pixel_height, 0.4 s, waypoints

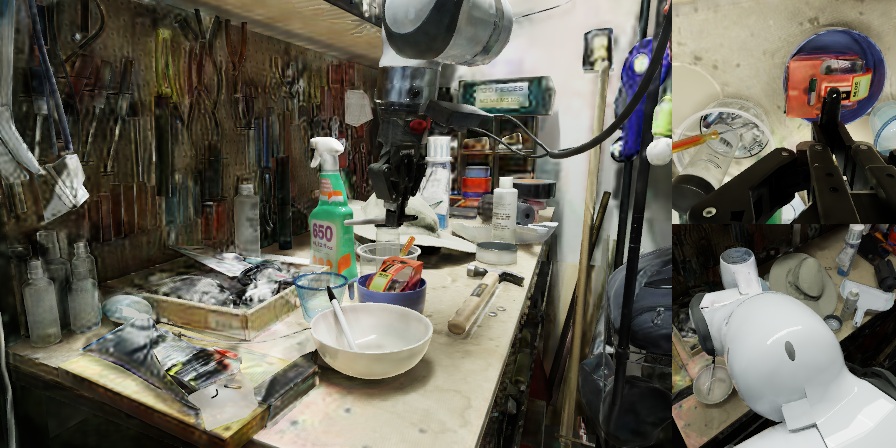R 89 124 699, -8 100 5, -63 -1 -77, 11. Camera 266, 0 19 98, 100 2 0

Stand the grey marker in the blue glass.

R344216155484479472489
